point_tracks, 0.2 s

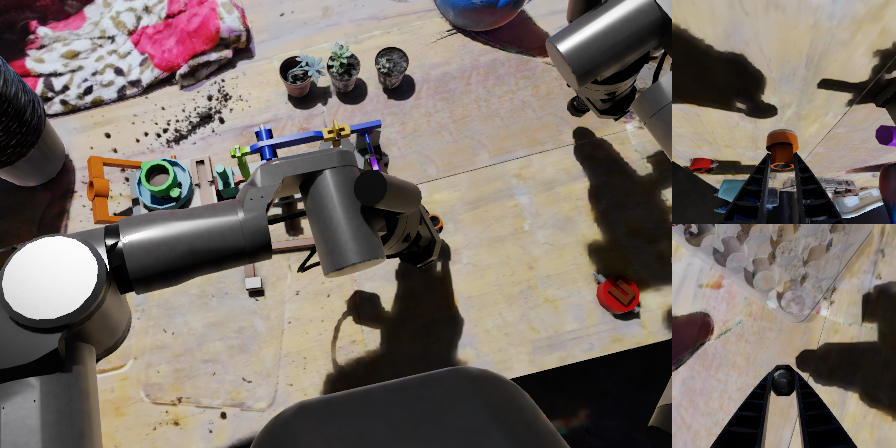R 382 -192 855, 32 3 95, 56 80 -21, 22. L 136 -2 808, 46 7 88, -43 -86 29, 22. Camera 841, 0 -31 -95
0: (594.9, 77.2, 0.741)
1: (577.0, 88.4, 0.859)
2: (594.9, 109.1, 0.850)
10: (400.1, 215.9, 0.701)
11: (423.1, 210.3, 0.814)
12: (436.9, 235.2, 0.801)

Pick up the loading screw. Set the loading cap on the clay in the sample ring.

0: (618.1, 57.8, 0.684)
1: (585.6, 78.3, 0.804)
2: (594.1, 89.3, 0.802)
10: (365.4, 228.4, 0.681)
11: (396.3, 226.0, 0.791)
12: (403.4, 237.9, 0.785)
